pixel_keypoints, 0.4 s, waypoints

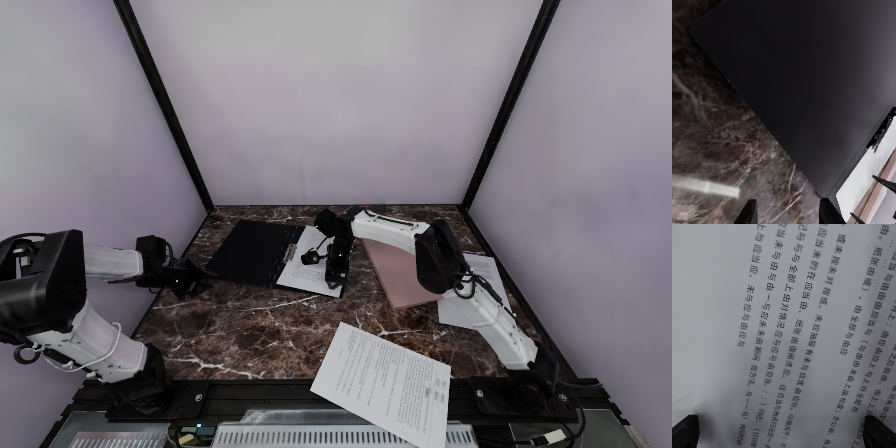R -10 166 819, -21 74 65, 3 -65 76, 94. L -386 177 768, 46 26 85, 46 -89 2, 33. Camera 675, -1 -76 -65

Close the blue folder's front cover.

R507548518500609508502563519 L343580519386569514377594519
